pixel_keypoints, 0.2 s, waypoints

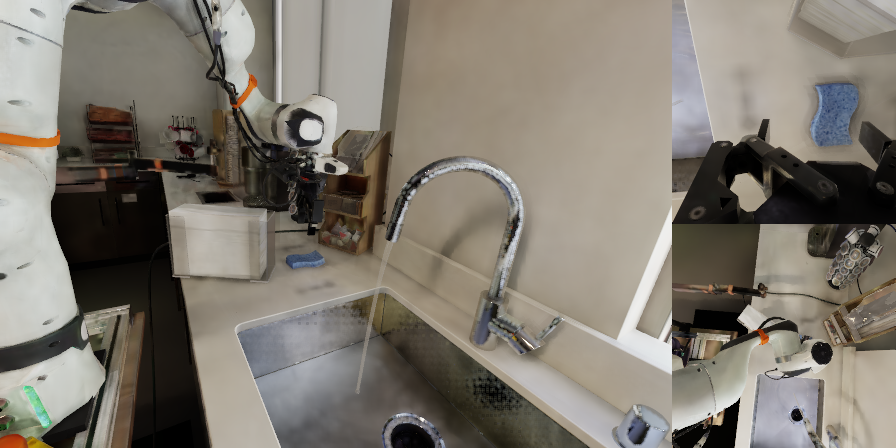R -86 15 856, -15 94 30, -40 -34 85, 88. Camera 422, 6 -95 -31

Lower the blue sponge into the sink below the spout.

R479455555480524554469505550
